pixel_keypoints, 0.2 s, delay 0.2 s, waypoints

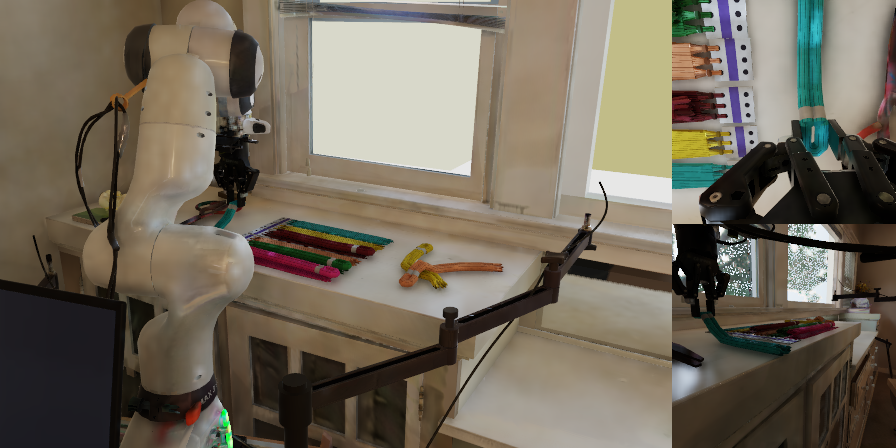R -248 -57 1589, -1 95 30, -85 -17 50, 30. Camera 513, 1 -95 -32

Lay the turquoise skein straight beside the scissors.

R416413546420481551414480541
